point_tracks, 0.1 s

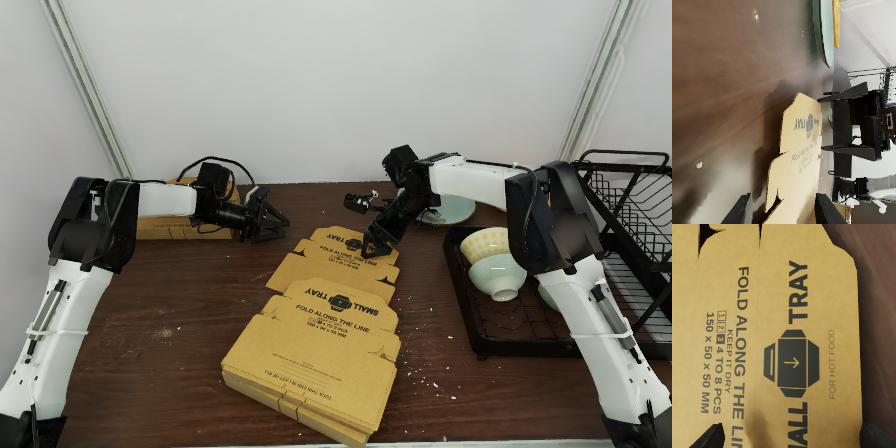R 81 43 905, -47 58 66, 41 -52 75, 80. L -124 9 937, 93 24 27, 35 -61 -71, 40. Camera 654, -2 -76 -65
0: (404.0, 210.4, 0.826)
1: (364.4, 256.1, 0.868)
2: (380.1, 231.2, 0.943)
10: (229.8, 215.4, 0.905)
11: (285.7, 220.0, 0.916)
12: (278.9, 235.6, 0.958)

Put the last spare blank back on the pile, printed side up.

0: (401.4, 204.2, 0.812)
1: (360.3, 250.0, 0.854)
2: (376.1, 224.5, 0.929)
10: (229.8, 215.4, 0.905)
11: (285.7, 220.0, 0.916)
12: (278.9, 235.7, 0.959)
